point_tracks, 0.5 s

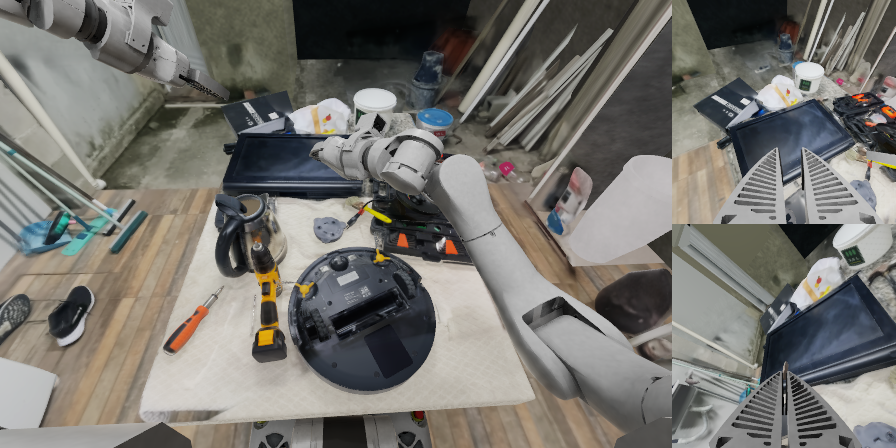R -53 -178 696, -52 -24 82, 70 43 57, 3. L -266 -296 611, 33 -4 94, 90 33 -30, 27. Base. Head 0 50. Camera 650, 1 -65 -76
0: (340.0, 156.1, 0.597)
1: (311.9, 151.9, 0.689)
2: (318.7, 157.1, 0.702)
10: (169.6, 65.7, 0.498)
11: (225.9, 94.7, 0.604)
12: (209.9, 90.7, 0.618)
base: (0.000, 0.000, 0.000)
head: (0.000, 0.866)

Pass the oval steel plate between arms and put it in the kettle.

0: (314.4, 154.0, 0.545)
1: (284.9, 167.0, 0.637)
2: (292.3, 170.4, 0.648)
10: (163.8, 64.1, 0.493)
11: (221.5, 93.5, 0.599)
12: (205.3, 89.2, 0.613)
